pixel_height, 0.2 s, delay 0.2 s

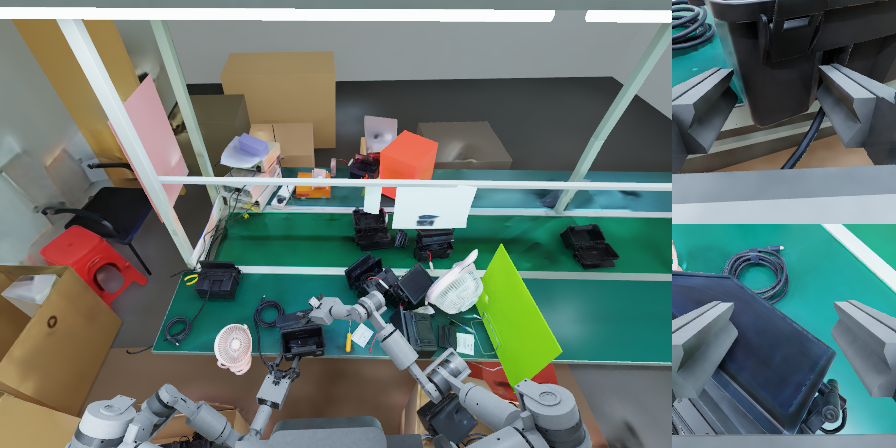R -121 1197 675, -55 70 45, 60 -5 80, 61. L -190 1357 547, 23 32 92, 97 0 -25, 53. Camera 1389, 0 73 69, 100 0 0

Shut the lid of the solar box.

R306316181504500505502 L289358032500500500493
